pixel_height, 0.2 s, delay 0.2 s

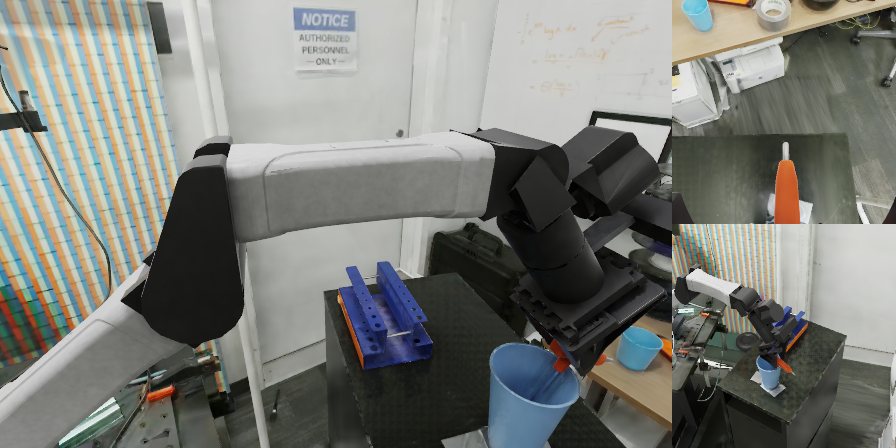R 251 301 298, 61 78 10, 19 -2 -98, 45. Camera 458, -1 42 91, 100 2 0

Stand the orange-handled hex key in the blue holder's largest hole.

R565350157501499500497
